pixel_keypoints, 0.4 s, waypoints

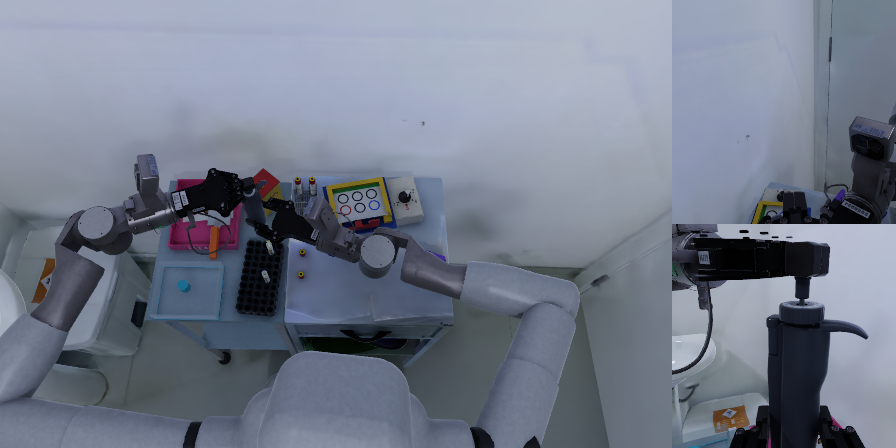R -160 -22 964, -93 -32 15, 36 -86 37, 38. L -154 -74 859, 95 -30 13, 33 87 -38, 0. Camera 1134, 0 -40 -92

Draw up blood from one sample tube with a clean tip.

R476513498420490505424477491 L352473514418451515415438515
